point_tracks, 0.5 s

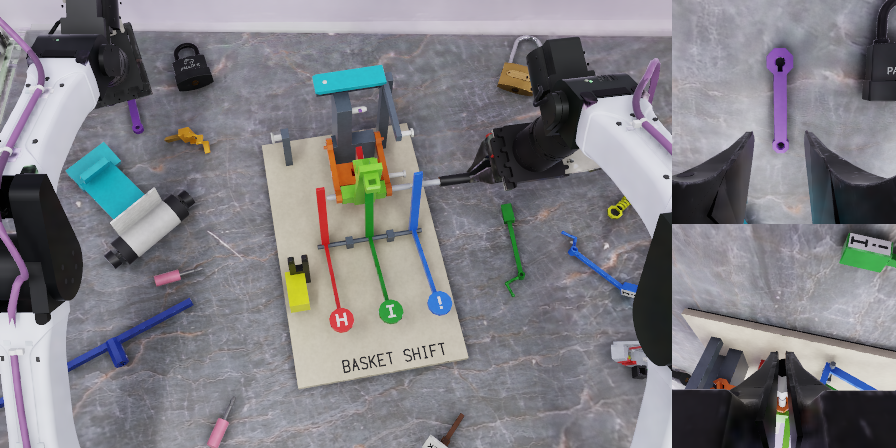R 199 -69 907, -16 21 96, 18 97 -18, 6. L -315 -196 979, -19 -19 96, 95 -27 14, 36. Camera 868, -1 -42 -91
0: (518.5, 145.6, 0.792)
1: (478.9, 165.2, 0.910)
2: (482.9, 182.9, 0.905)
10: (112.5, 91.2, 0.863)
11: (142.1, 87.0, 0.983)
12: (104.4, 96.4, 0.975)

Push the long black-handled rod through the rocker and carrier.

0: (498.3, 149.1, 0.787)
1: (460.6, 168.4, 0.905)
2: (464.2, 185.3, 0.901)
10: (112.1, 90.7, 0.862)
11: (141.6, 86.4, 0.981)
12: (104.2, 95.6, 0.974)
